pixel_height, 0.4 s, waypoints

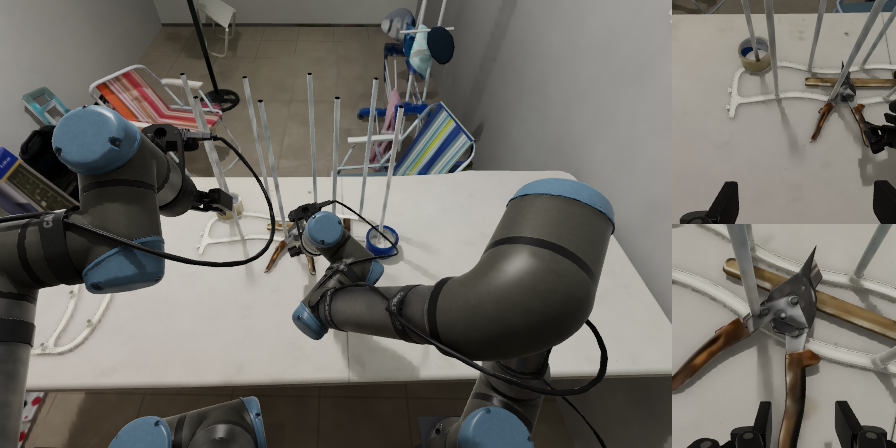R -65 827 569, -15 87 47, 91 -6 40, 46. L -256 504 430, -1 89 46, 100 -1 3, 88. Camera 927, 1 78 62, 100 -1 0

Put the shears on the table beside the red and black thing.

R308251030505499501501
